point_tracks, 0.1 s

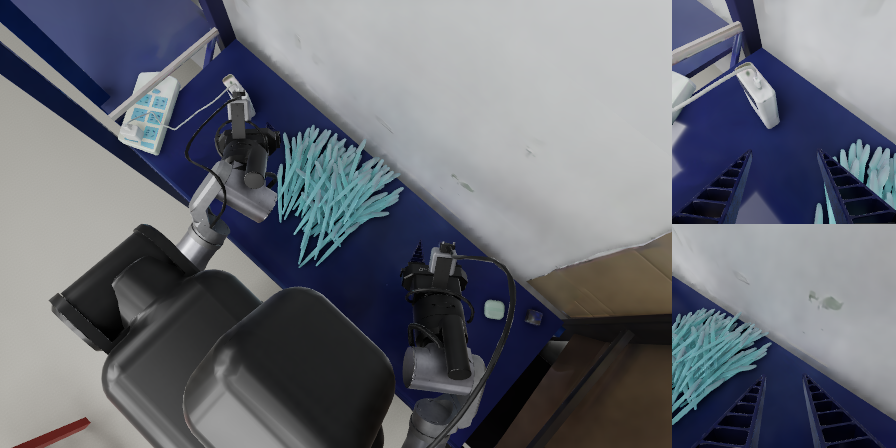R 193 40 948, 5 -75 66, 100 6 -1, 38. L -191 -225 1061, -5 -63 77, 100 -5 3, 66. Camera 1126, 0 -19 -98
0: (436.0, 293.2, 0.868)
1: (416.3, 242.6, 0.948)
2: (444.8, 244.4, 0.947)
10: (247.6, 152.4, 0.968)
11: (271.4, 124.7, 1.062)
12: (233.5, 126.4, 1.060)

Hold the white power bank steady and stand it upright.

0: (426.1, 287.6, 0.877)
1: (406.3, 238.8, 0.956)
2: (429.6, 238.4, 0.956)
10: (262.1, 150.1, 0.988)
11: (273.0, 117.1, 1.077)
12: (237.0, 127.4, 1.071)
